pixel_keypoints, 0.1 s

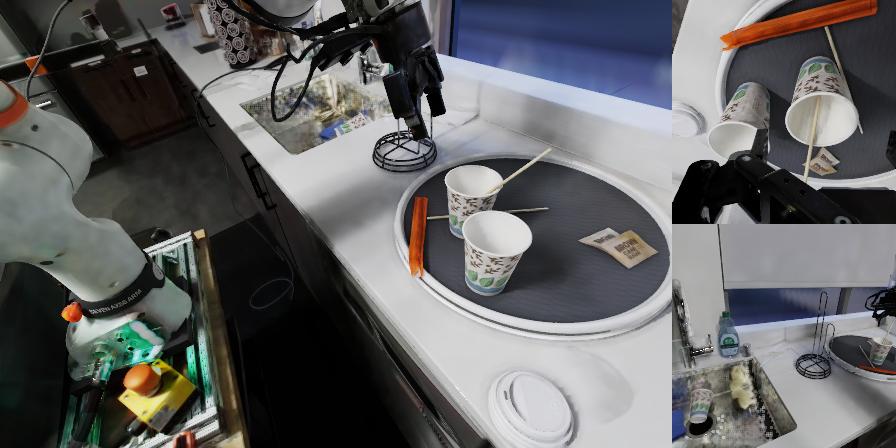R 149 -151 510, 43 80 41, 49 -59 64, 84. Camera 676, -16 -72 -67

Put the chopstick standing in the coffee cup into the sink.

R592238501606377495631335481
